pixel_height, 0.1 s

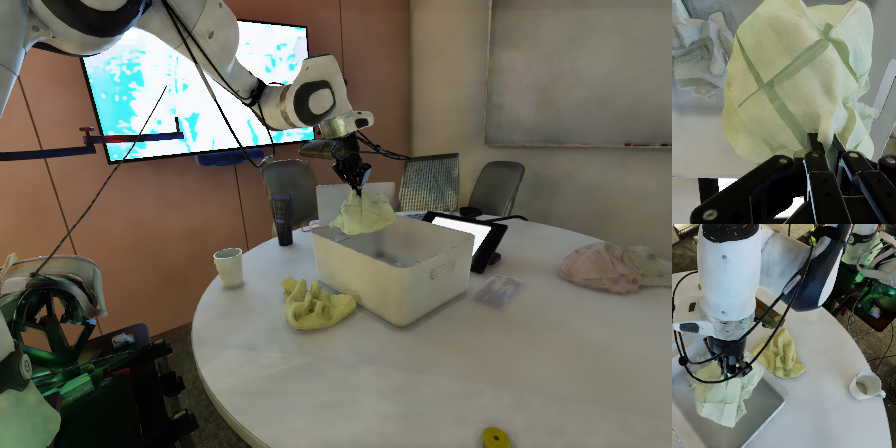R 49 195 888, 24 95 21, -64 -1 77, 9. Camera 473, -2 30 95, 100 6 0

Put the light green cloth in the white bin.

R365217204497498502491
